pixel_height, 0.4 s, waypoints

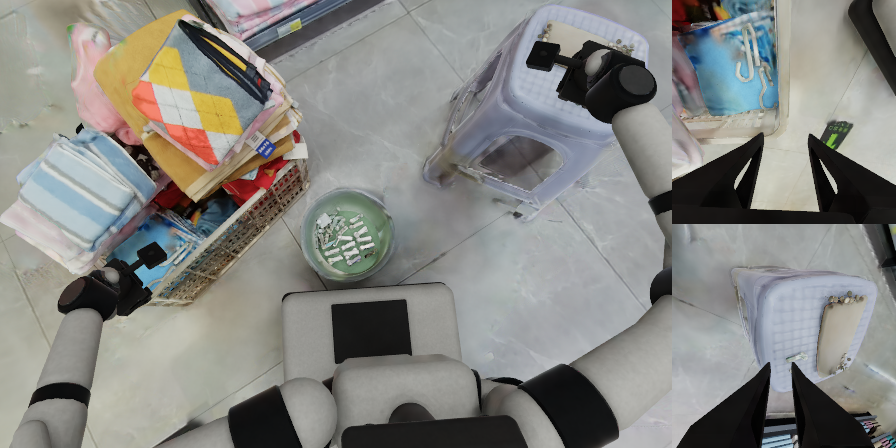R 453 688 427, 14 94 31, 39 -34 86, 23. L -430 867 43, 0 100 -7, 71 -5 -70, 50. Camera 1249, 0 98 22, 100 0 0

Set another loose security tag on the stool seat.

R530108609500501500501 L139292382500500500501
